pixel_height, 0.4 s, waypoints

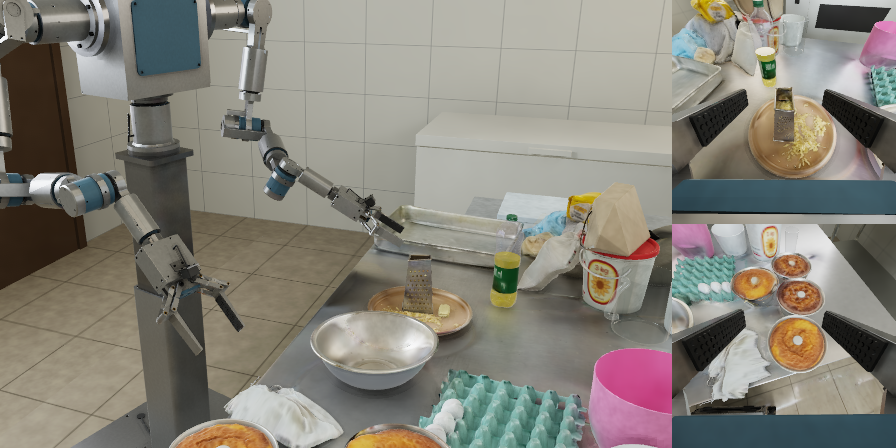R -199 597 1031, 60 67 -44, -59 -1 -81, 93. L 180 647 1664, 84 53 -9, -11 0 -99, 92. Base. Camera 862, 0 34 94, 100 0 0

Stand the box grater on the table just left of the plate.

R223342265 L410249184500501500500 B500500500
